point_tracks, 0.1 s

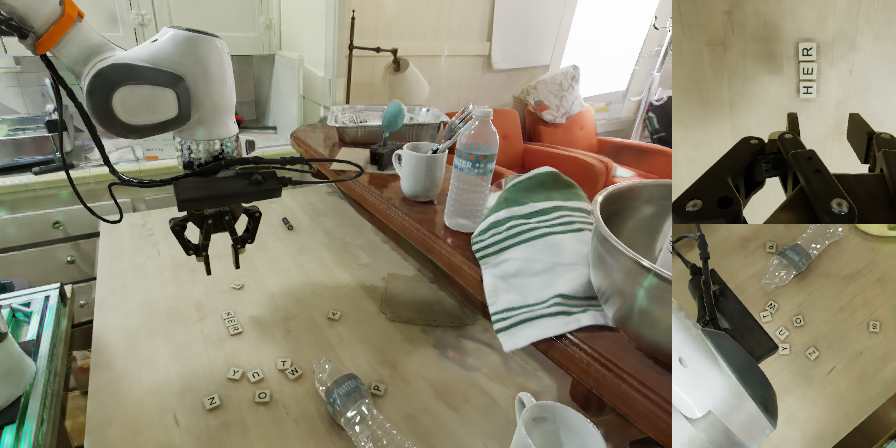R -187 66 657, -3 89 45, -90 17 -40, 42. Camera 474, 3 -89 -46
0: (214.2, 196.6, 0.603)
1: (240.9, 260.1, 0.669)
2: (202.8, 268.0, 0.645)

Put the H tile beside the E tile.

done
